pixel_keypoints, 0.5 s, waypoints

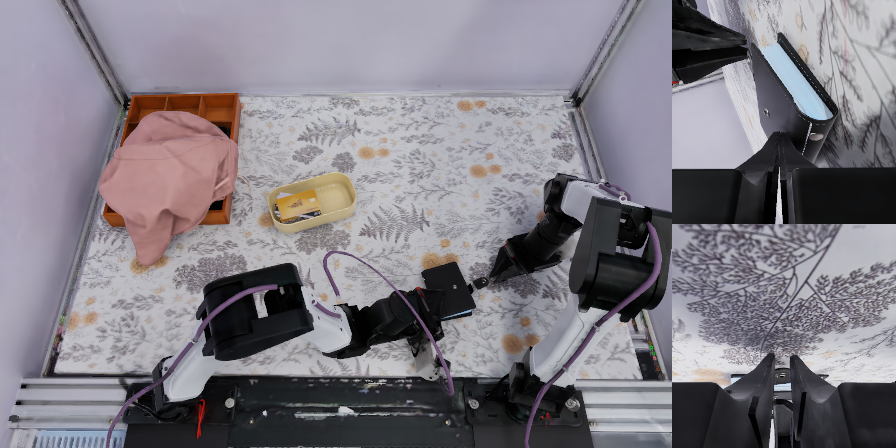R 332 105 1027, -22 59 78, 36 79 -50, 13. L 205 144 992, 85 -5 52, -40 58 71, 0. Camera 964, -2 -50 -87

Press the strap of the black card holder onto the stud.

R682531488647568491657592488 L555624502600615503605608504
